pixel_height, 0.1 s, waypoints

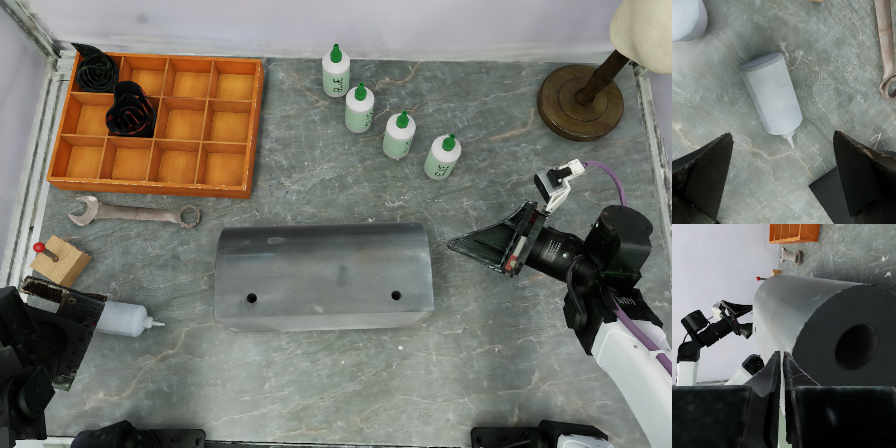R 177 691 185, -84 21 49, 28 96 7, 0. L -369 740 70, -31 84 45, 42 -30 86, 81. Camera 866, 0 96 29, 100 0 0

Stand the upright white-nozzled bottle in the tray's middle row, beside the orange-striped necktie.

R470234148499514480500 L055340111490488520501
